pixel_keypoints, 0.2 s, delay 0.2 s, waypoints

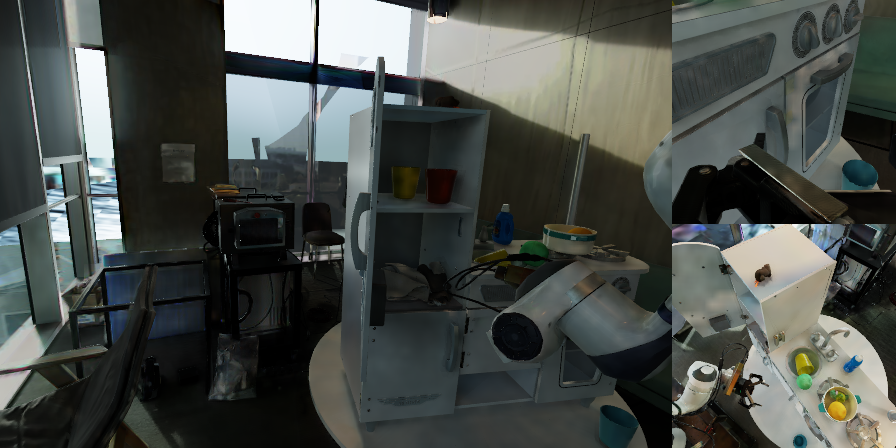R 481 215 753, 64 16 75, 73 17 -66, 89. Camera 282, 3 -98 -21

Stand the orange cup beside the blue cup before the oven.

R686570437670564447725582454
